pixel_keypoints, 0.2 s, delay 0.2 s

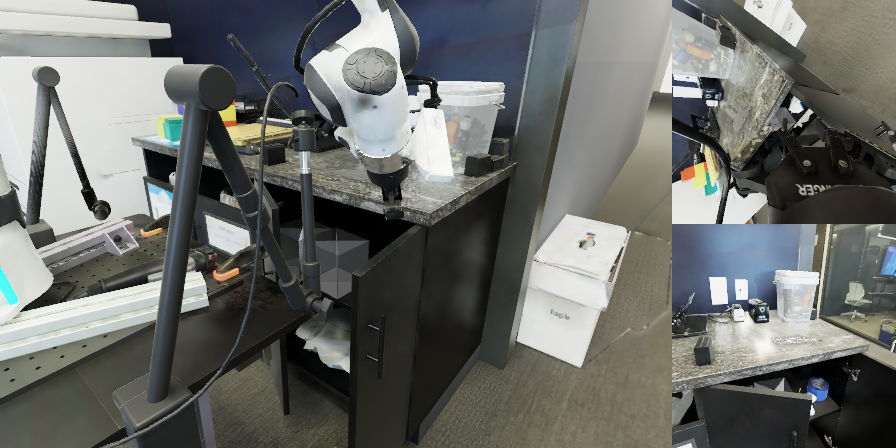R 118 -45 790, 23 43 87, 1 90 -44, 48. Camera 695, 0 -92 -38

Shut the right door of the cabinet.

R585445450578473461592520449
